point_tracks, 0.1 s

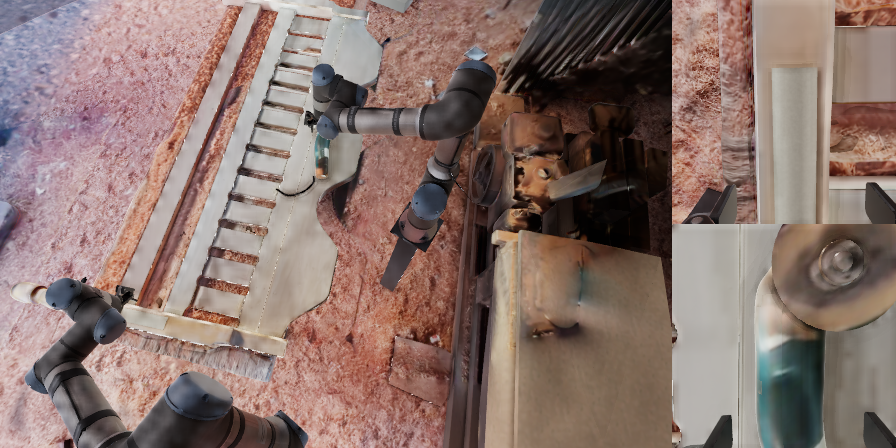R -50 -371 1469, -3 39 92, 99 15 -3, 88. L -664 290 1164, 0 40 92, 20 -90 39, 87. Camera 1407, 0 -43 -90
0: (323.5, 112.6, 1.359)
1: (310.6, 130.7, 1.471)
2: (336.8, 134.4, 1.467)
10: (107.7, 307.4, 1.054)
11: (136.2, 298.1, 1.185)
12: (122.1, 331.3, 1.143)

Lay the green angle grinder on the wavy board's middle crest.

0: (323.5, 111.0, 1.350)
1: (310.6, 129.3, 1.462)
2: (336.9, 133.0, 1.458)
10: (107.7, 307.4, 1.054)
11: (136.2, 298.0, 1.185)
12: (122.1, 331.4, 1.143)
